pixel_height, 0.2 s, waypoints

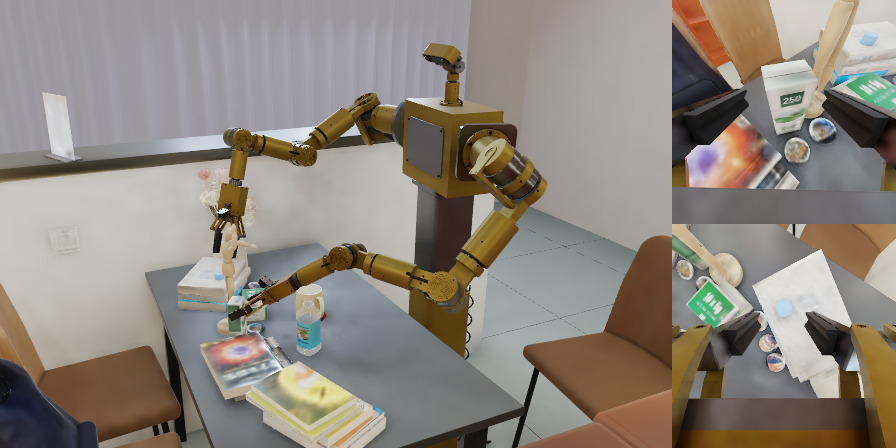R -362 773 1838, -17 95 -25, -82 0 57, 59. L -275 829 1557, -77 56 31, 38 1 92, 90. Camera 934, 0 34 94, 100 0 0

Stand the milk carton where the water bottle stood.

R224253161500500500501 L237311100500501500501
